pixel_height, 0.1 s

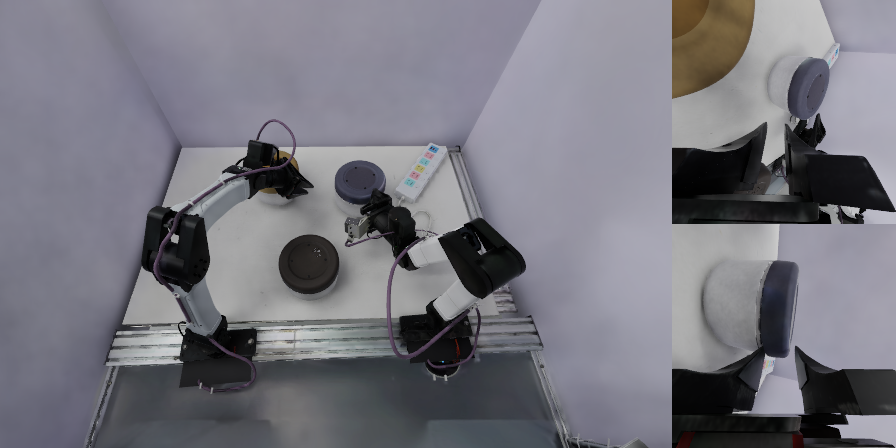R 133 739 533, -48 23 85, -12 -97 20, 48. L -84 708 551, 57 64 52, 61 -75 26, 29. Camera 857, 1 86 51, 100 -2 0

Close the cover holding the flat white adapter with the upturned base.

R377199134503500500505 L306187150500500500501
